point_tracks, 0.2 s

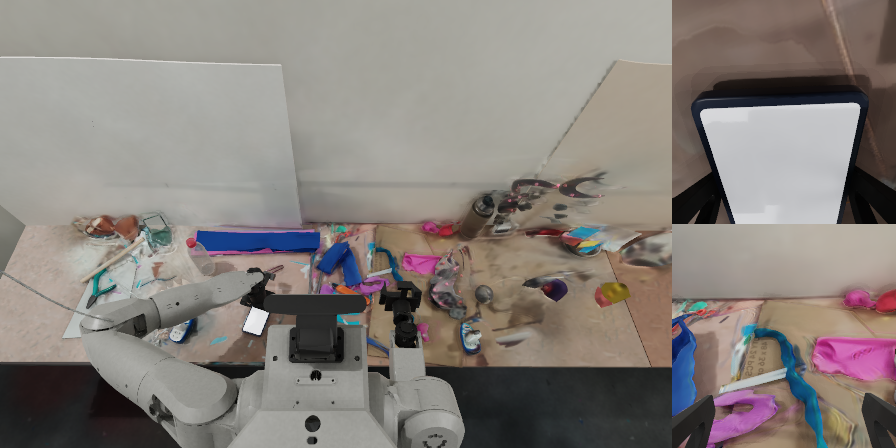R 215 211 1379, 2 -61 79, 100 4 0, 89. L -275 308 1474, -2 60 80, 95 27 -18, 75. Camera 1436, 1 -52 -85
0: (402.1, 312.4, 1.284)
1: (382.4, 284.5, 1.379)
2: (414.0, 285.6, 1.379)
10: (257.0, 292.5, 1.378)
11: (273.4, 311.4, 1.466)
12: (249.7, 303.5, 1.483)

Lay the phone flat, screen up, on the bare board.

10: (255.4, 289.2, 1.387)
11: (265.8, 306.9, 1.478)
12: (252.2, 302.5, 1.486)
